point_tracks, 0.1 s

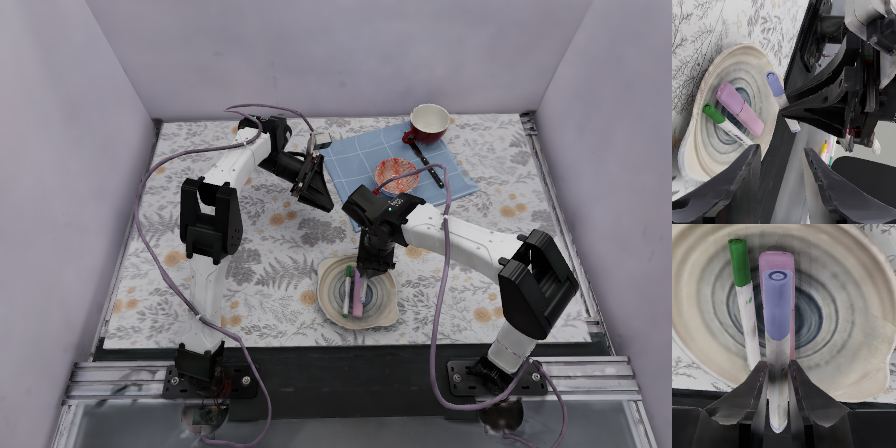R 67 104 933, -14 34 93, 98 19 7, 11. L -17 -45 949, 89 43 16, 27 -20 -94, 25. Camera 943, -3 -52 -86
0: (378.7, 256.1, 0.821)
1: (359.4, 269.4, 0.931)
2: (373.0, 272.0, 0.934)
10: (280.4, 180.1, 0.929)
11: (331.1, 201.5, 0.927)
12: (326.1, 206.3, 0.970)

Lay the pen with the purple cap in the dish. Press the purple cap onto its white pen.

0: (375.8, 261.3, 0.834)
1: (367.1, 277.8, 0.945)
2: (375.9, 278.7, 0.944)
10: (275.7, 179.2, 0.917)
11: (327.4, 200.2, 0.914)
12: (322.5, 205.6, 0.957)
